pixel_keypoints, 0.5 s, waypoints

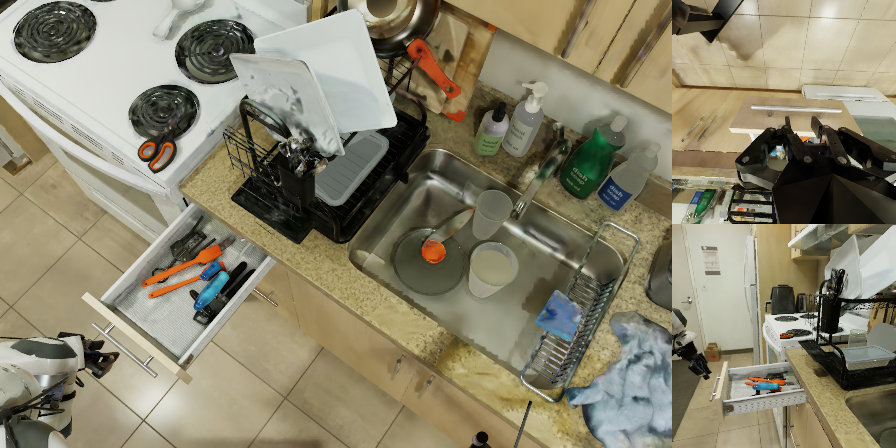R -511 283 1311, 29 11 95, -82 -49 31, 42. Camera 1273, -1 -44 -90

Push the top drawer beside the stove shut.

R246723554293720550272694549
